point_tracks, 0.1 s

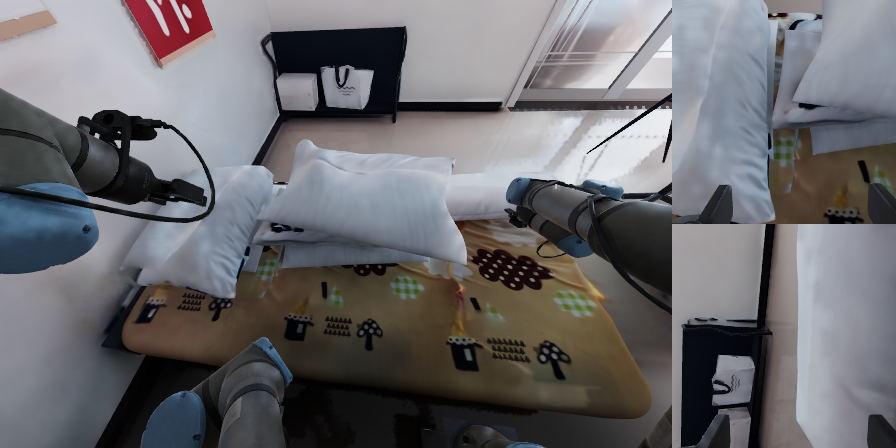R 655 -97 870, 6 -49 87, 12 87 48, 87. L -322 -48 493, 9 17 98, 99 4 -10, 88. Camera 907, -5 -63 -78
0: (531.2, 212.4, 0.765)
1: (513.2, 184.8, 0.844)
2: (506.5, 211.0, 0.895)
10: (131.5, 182.1, 0.376)
11: (209.1, 202.3, 0.488)
12: (162.3, 201.0, 0.499)

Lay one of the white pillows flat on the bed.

0: (529.4, 211.2, 0.755)
1: (512.1, 183.3, 0.833)
2: (505.4, 210.0, 0.885)
